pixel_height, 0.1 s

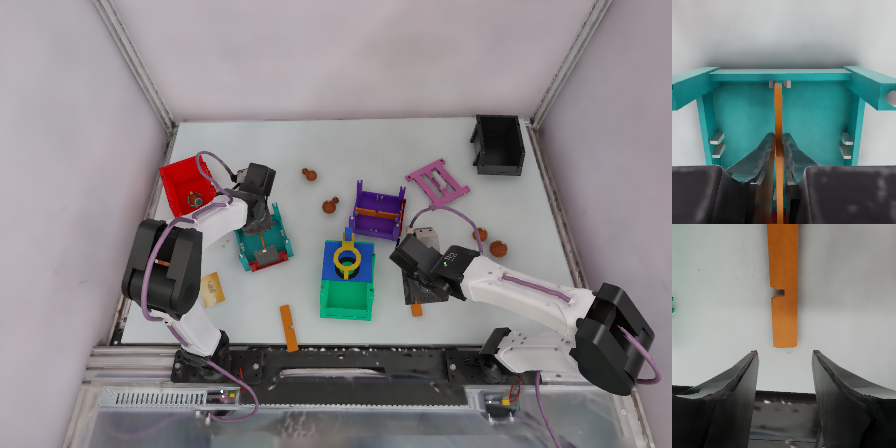R 169 895 324, -3 93 37, 100 -1 9, 39. L -226 917 518, -19 87 46, 94 3 33, 4. Camera 968, -2 87 50, 100 3 0

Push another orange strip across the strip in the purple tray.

R420295073500500500501 L258223070505500498496
